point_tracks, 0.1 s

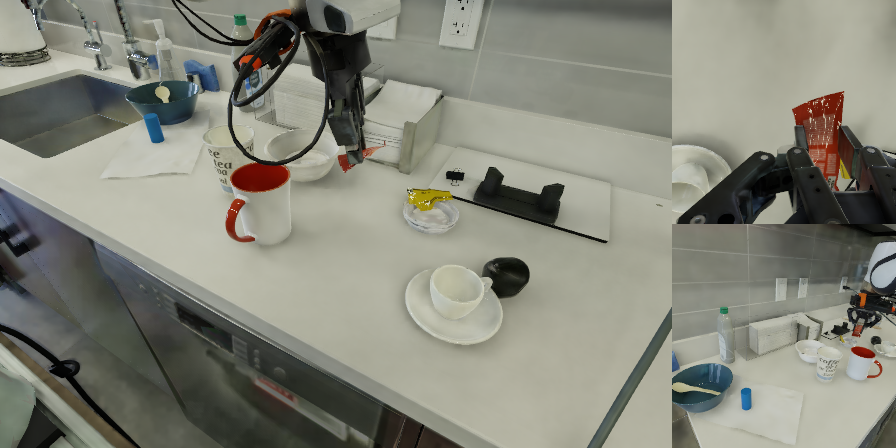R 29 -108 535, 20 74 64, 17 -67 72, 29. Camera 398, 0 -77 -63
0: (340.5, 65.1, 0.458)
1: (354.0, 158.5, 0.518)
2: (358.4, 140.6, 0.553)

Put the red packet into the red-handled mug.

0: (271.3, 51.1, 0.445)
1: (308.6, 141.8, 0.506)
2: (311.7, 134.9, 0.521)
